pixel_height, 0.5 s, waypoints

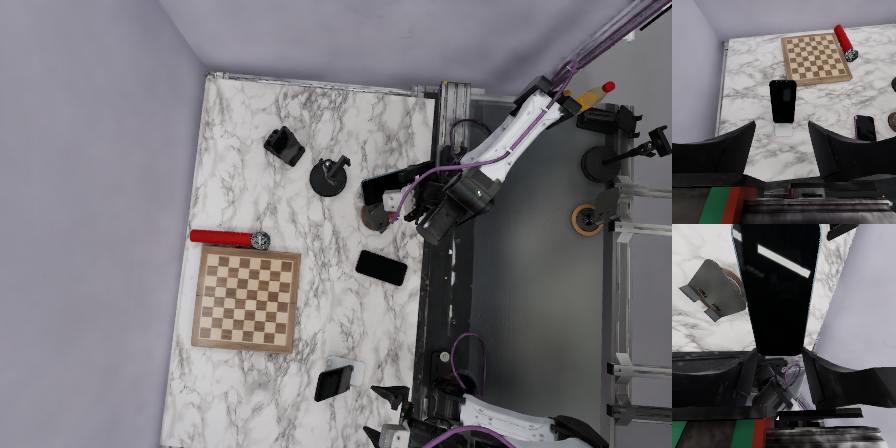R 193 885 183, -53 78 34, -20 -50 85, 71. L 79 813 -349, -91 38 17, 19 1 98, 87. Camera 1054, 0 100 8, 100 0 0

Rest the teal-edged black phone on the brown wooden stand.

R408199165542473512459 L372411241500500500499
